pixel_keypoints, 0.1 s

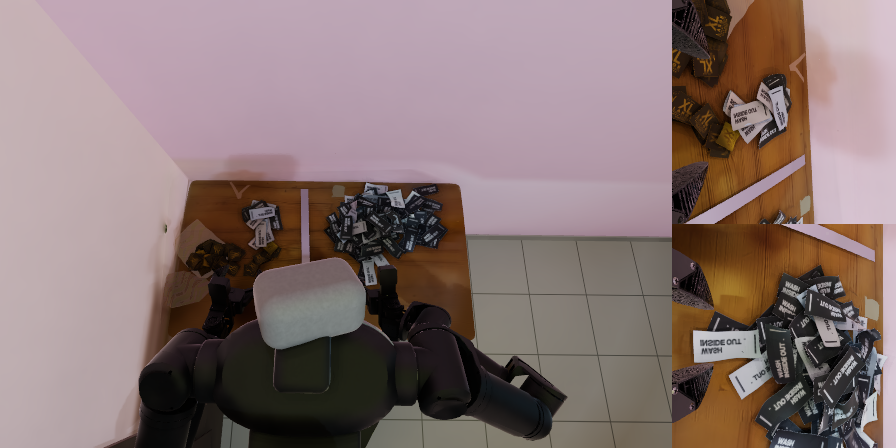R 111 178 1202, -13 -28 95, 99 -7 11, 52. L -280 129 1167, 11 -60 79, 99 13 -4, 92. Camera 1268, 1 -31 -95

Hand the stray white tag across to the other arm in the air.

R546612499524588499549584500
